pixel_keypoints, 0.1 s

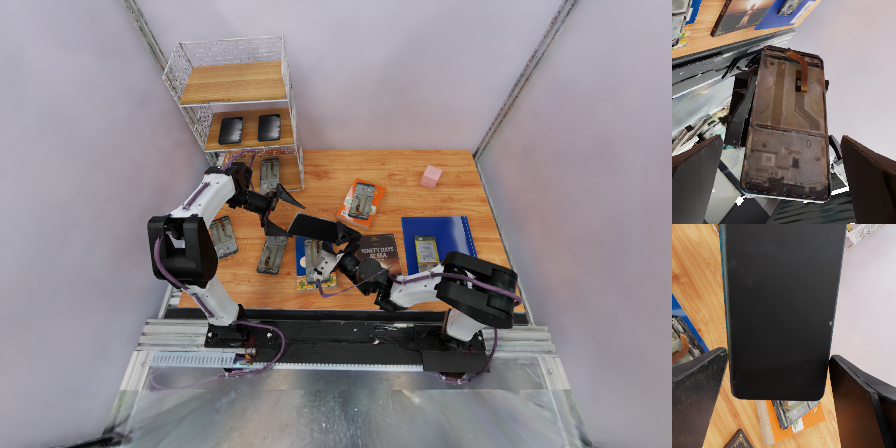R -12 34 784, -66 -65 37, 49 -75 -44, 76. L -122 -11 776, 85 31 42, 44 -87 -23, 84. Camera 864, -1 -51 -86

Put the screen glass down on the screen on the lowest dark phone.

R524560500489531496503502504 L420476486468472485453522488
